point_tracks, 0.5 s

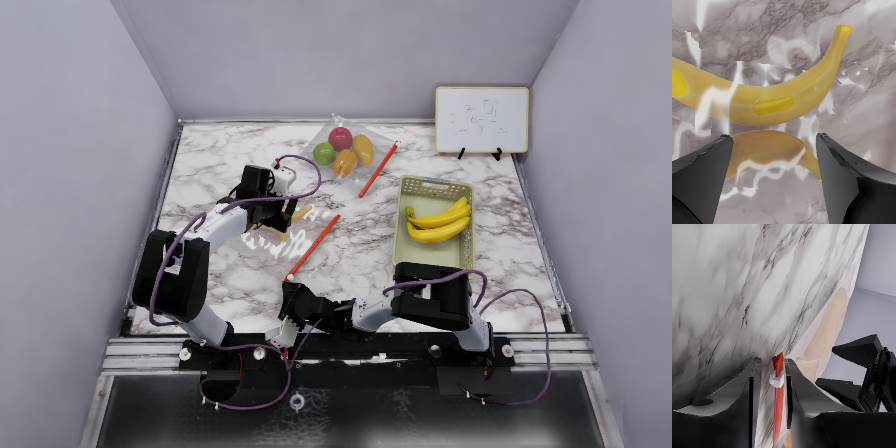R -130 172 967, -78 -12 62, -42 -63 -65, 20. L -164 -24 1034, 29 -11 95, 88 41 -23, 67. Camera 951, 1 -49 -87
0: (320.8, 301.0, 0.892)
1: (290.2, 293.6, 0.980)
2: (282.5, 285.8, 0.954)
10: (256.0, 219.7, 0.920)
11: (290.7, 221.9, 1.024)
12: (264.5, 209.2, 1.044)

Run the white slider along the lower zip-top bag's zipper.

0: (324.7, 294.5, 0.900)
1: (294.9, 285.5, 0.988)
2: (287.9, 277.8, 0.964)
10: (255.1, 221.8, 0.922)
11: (288.9, 225.1, 1.027)
12: (262.6, 212.9, 1.046)
